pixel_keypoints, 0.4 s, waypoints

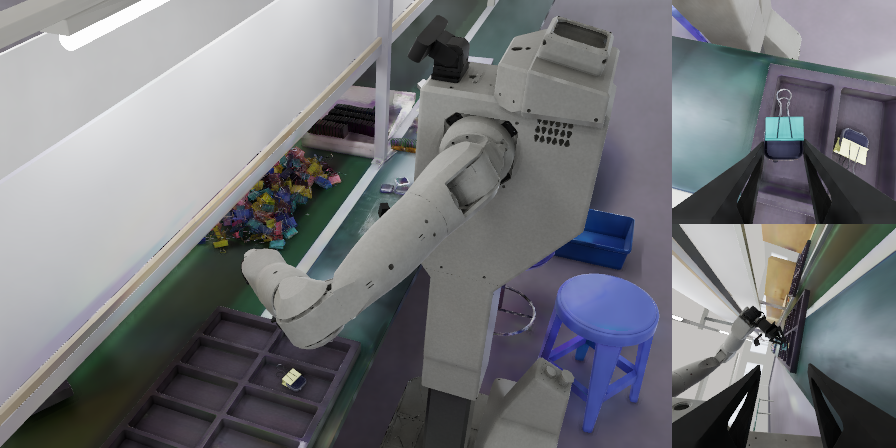R 118 51 2026, -81 35 -46, -13 67 73, 56. L -74 258 1795, 51 74 43, -16 58 -80, 45. Camera 1304, 0 -83 -56

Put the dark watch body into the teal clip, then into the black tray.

R575504500544513498540541502 L442612500468667509469659489
